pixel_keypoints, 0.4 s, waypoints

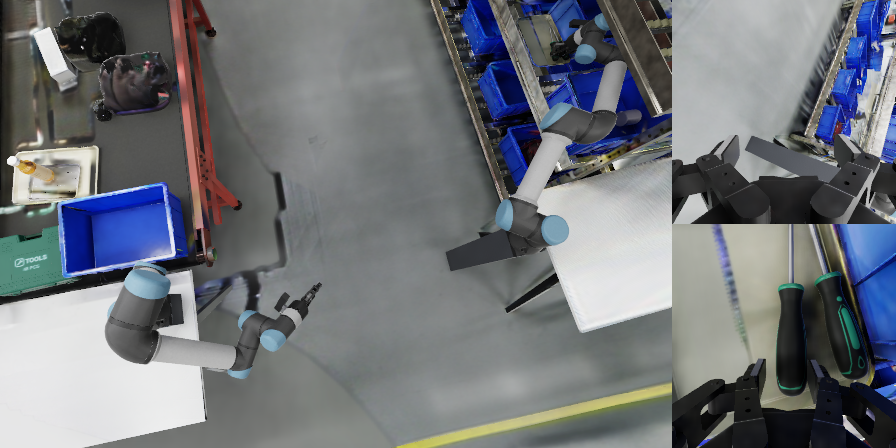R 1104 -849 1674, -4 -3 100, 100 6 4, 38. L -82 267 1351, 48 -45 75, 40 -65 -64, 85. Camera 1650, 0 -21 -98

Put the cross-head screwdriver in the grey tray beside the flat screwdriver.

R743221480717240481731241482 L463627501486587498475610503
